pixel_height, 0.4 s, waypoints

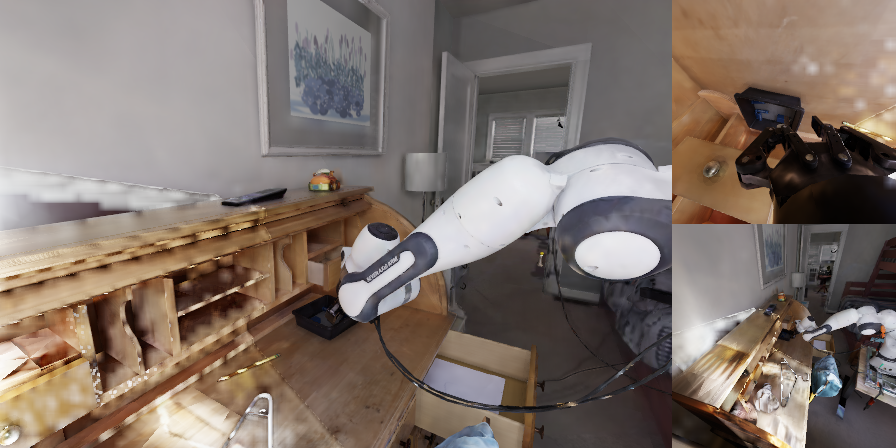R -5 445 846, -29 82 49, -58 26 -77, 45. Camera 543, 0 21 98, 100 1 0

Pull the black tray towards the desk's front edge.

R327316093504506503500
